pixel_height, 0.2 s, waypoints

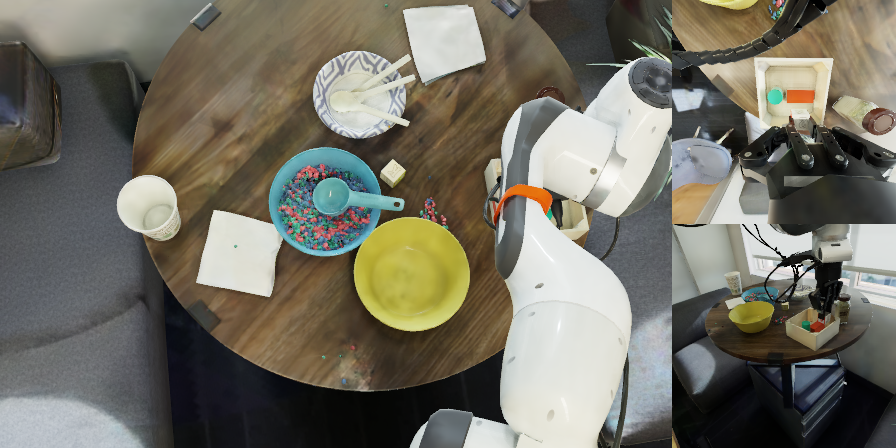R 358 1162 379, -1 100 -1, -11 0 99, 29. Camera 1255, 0 97 25, 100 0 0

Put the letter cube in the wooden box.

R561187052500500500471
